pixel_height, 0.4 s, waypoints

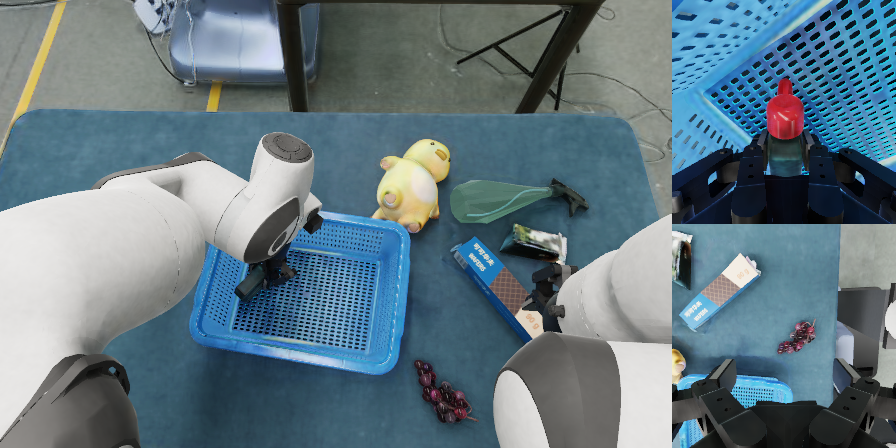R 227 551 85, -1 100 0, -6 0 -100, 85. L -148 826 259, -24 94 -25, 73 0 -69, 27. Camera 858, -1 92 40, 100 1 0

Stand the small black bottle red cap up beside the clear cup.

L261273043500500500473
